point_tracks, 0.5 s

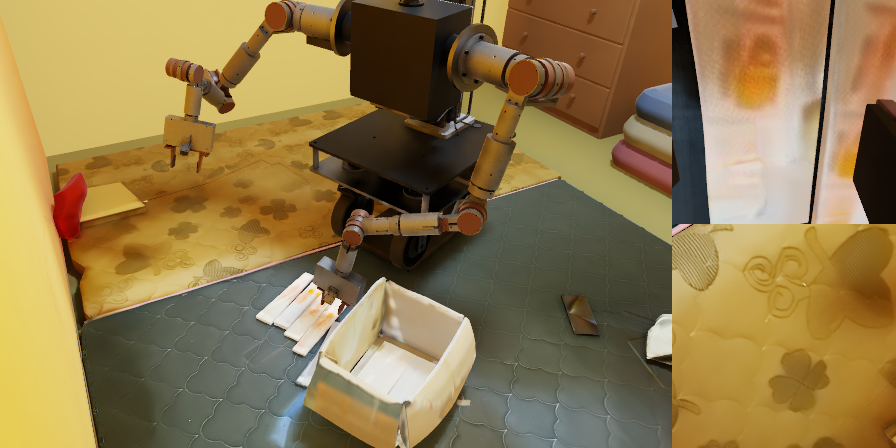R -467 -182 1773, -20 91 36, -98 -19 -7, 72. L -10 241 1710, -19 74 65, -85 -46 27, 51. Camera 1210, 0 -83 -56
0: (190.2, 128.1, 1.729)
1: (200.6, 168.5, 1.776)
2: (171.1, 162.6, 1.770)
10: (340.6, 277.3, 1.633)
11: (322.6, 298.6, 1.720)
12: (342.7, 310.3, 1.701)

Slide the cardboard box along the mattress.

0: (190.2, 128.1, 1.730)
1: (200.5, 168.5, 1.776)
2: (171.2, 162.6, 1.770)
10: (339.3, 275.2, 1.625)
11: (320.9, 296.4, 1.712)
12: (341.4, 308.6, 1.693)
